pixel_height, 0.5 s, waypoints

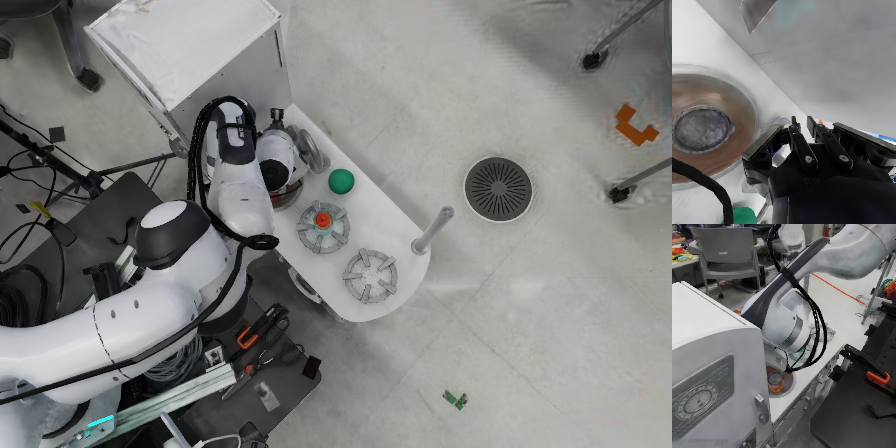R -148 1310 563, -6 77 64, 8 -63 77, 23. Camera 1376, 0 97 23, 100 0 0

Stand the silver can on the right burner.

R275135093500500500501
